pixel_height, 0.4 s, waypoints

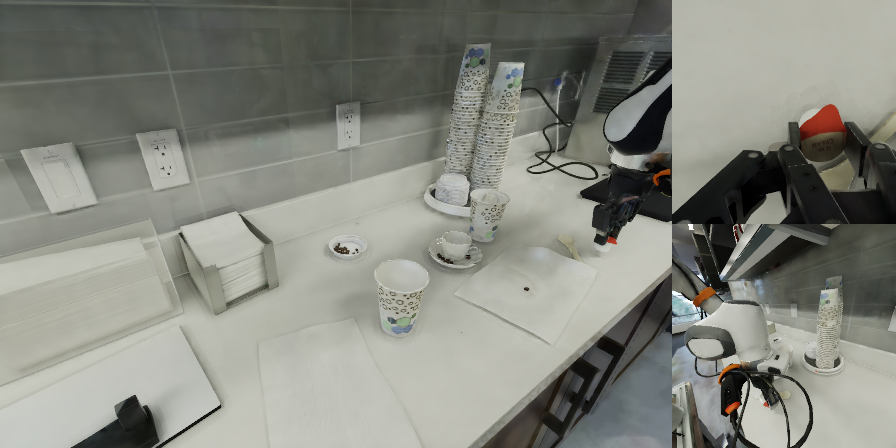R 594 399 626, 1 100 0, -91 1 -42, 36. Camera 447, -2 48 88, 100 3 0

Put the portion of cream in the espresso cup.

R538217104499507501499
